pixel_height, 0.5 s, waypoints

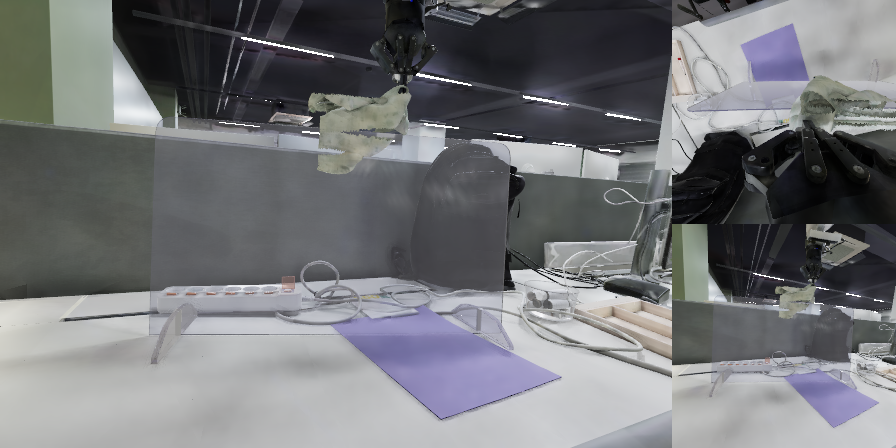R 119 -205 673, 2 100 -3, -99 2 -11, 1. Camera 282, 1 10 100, 100 -5 0

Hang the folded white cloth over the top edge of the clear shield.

R401109449502497502499
